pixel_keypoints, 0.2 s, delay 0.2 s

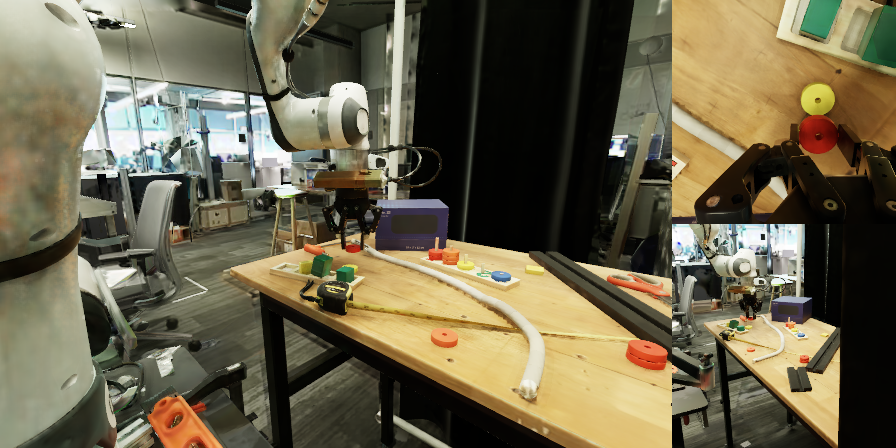R 39 48 772, 3 97 22, -97 -2 24, 36. Camera 267, -2 -98 -21

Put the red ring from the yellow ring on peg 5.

R540427485550505493532506479
